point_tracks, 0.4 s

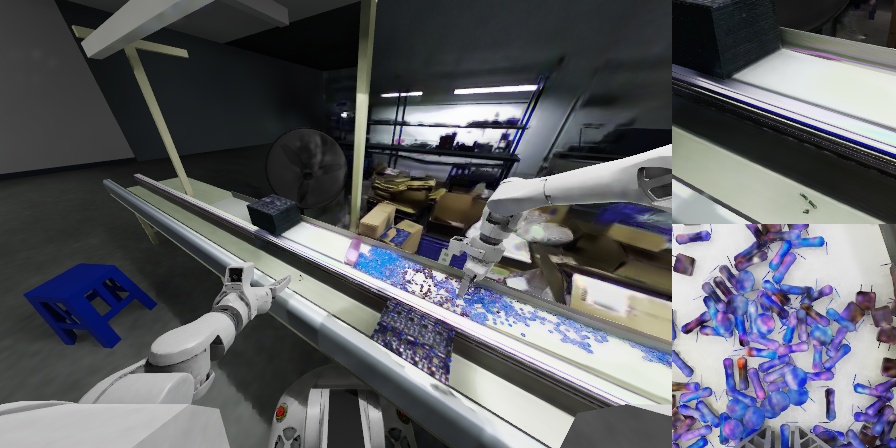R 467 255 695, 0 86 51, 80 -30 52, 8. L -214 173 598, 0 -6 100, 100 0 0, 119. Base. Camera 709, 0 -86 -51
0: (474.4, 268.9, 0.635)
1: (460.5, 294.9, 0.688)
2: (464.0, 291.1, 0.703)
10: (252.1, 294.7, 0.478)
11: (290.6, 278.5, 0.598)
12: (247.1, 278.4, 0.598)
base: (0.000, 0.000, 0.000)

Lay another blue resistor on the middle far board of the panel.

0: (474.1, 269.4, 0.636)
1: (460.8, 294.7, 0.692)
2: (463.3, 292.1, 0.702)
10: (252.2, 294.6, 0.478)
11: (290.6, 278.5, 0.598)
12: (247.1, 278.3, 0.598)
